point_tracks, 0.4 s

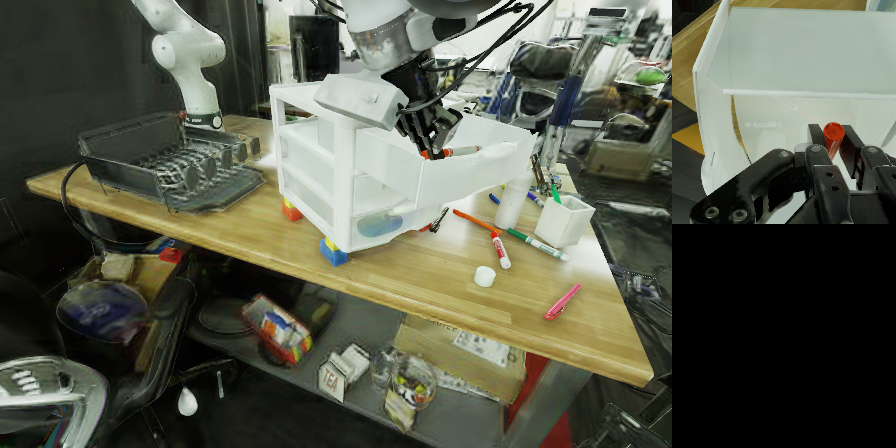R 146 -108 499, 43 59 69, -53 -45 71, 14. Camera 438, 2 -84 -54
0: (410.3, 84.4, 0.416)
1: (439.9, 156.9, 0.487)
2: (423.4, 150.3, 0.511)

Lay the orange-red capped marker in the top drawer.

0: (410.6, 95.3, 0.419)
1: (435.1, 165.1, 0.495)
2: (424.0, 160.3, 0.511)
